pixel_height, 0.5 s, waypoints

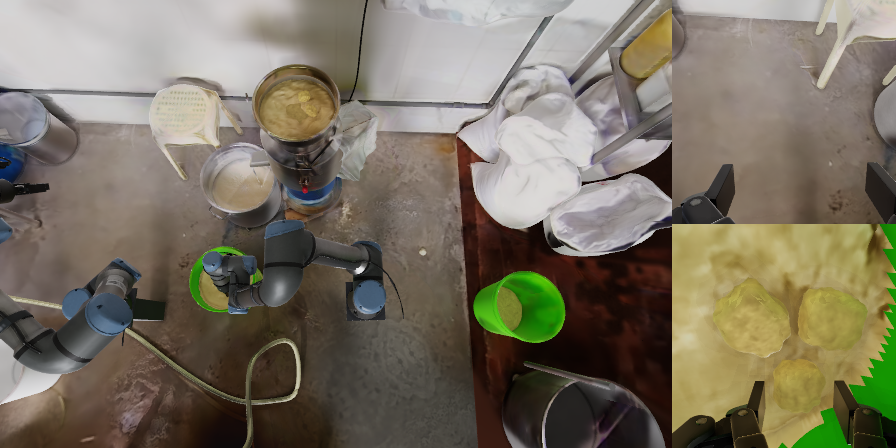R -452 1580 127, 3 93 -36, 88 -20 -42, 49. L -999 1076 445, -3 88 47, 100 0 5, 87. Camera 1772, 1 96 28, 100 -1 0

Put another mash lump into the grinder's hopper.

R234298185500500500482 L034187696500500500501
